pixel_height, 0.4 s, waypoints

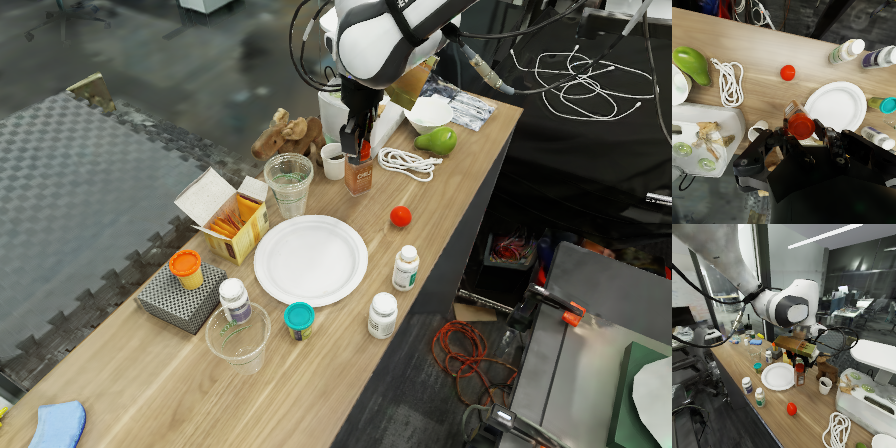R 43 543 655, 0 100 0, -37 0 -93, 44. Camera 723, 0 75 66, 100 0 0

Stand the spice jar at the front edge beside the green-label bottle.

R422199159500448500460
